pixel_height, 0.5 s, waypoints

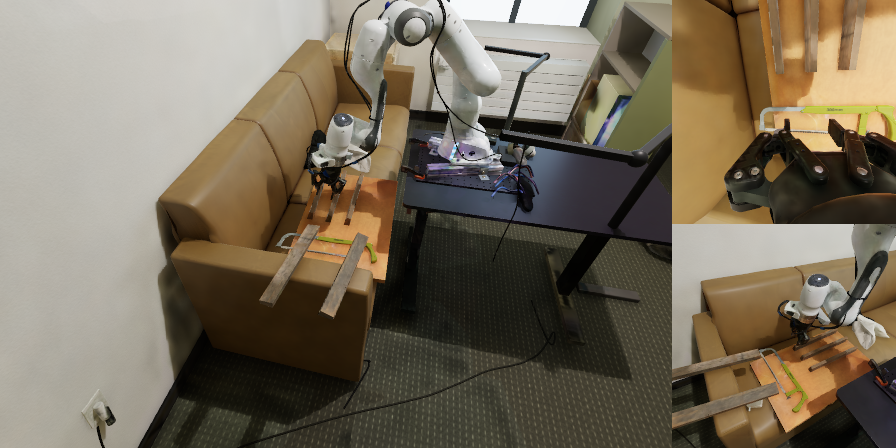R -44 940 1186, -20 98 3, 94 20 -27, 58. Camera 1197, 0 68 73, 100 0 0

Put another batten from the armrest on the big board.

R331196295503501495501
